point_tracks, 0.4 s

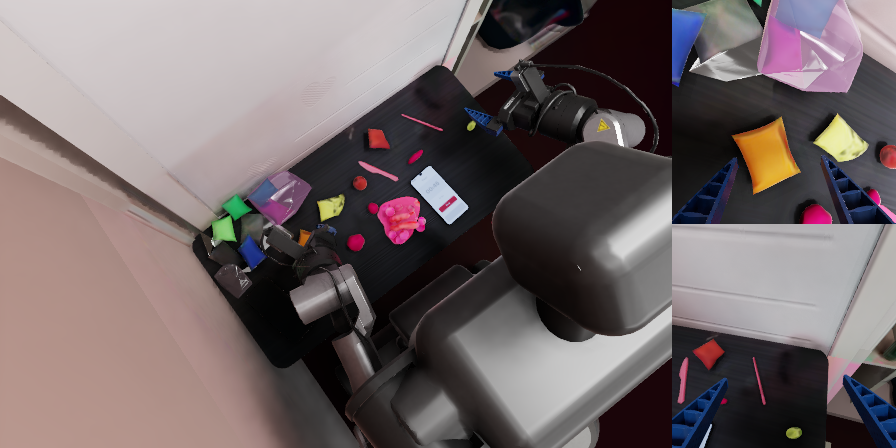R 315 -276 1112, -64 -41 65, 63 -76 15, 101. L -56 41 1190, -19 -29 94, 49 -85 -17, 70. Camera 1243, 0 -16 -99
0: (535.2, 108.8, 1.035)
1: (467.8, 114.4, 1.104)
2: (501.7, 73.0, 1.121)
10: (319.8, 261.5, 1.078)
11: (321.0, 225.4, 1.182)
12: (301.7, 259.0, 1.198)

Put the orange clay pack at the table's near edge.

10: (318.6, 257.1, 1.083)
11: (321.2, 225.8, 1.194)
12: (301.6, 259.7, 1.203)
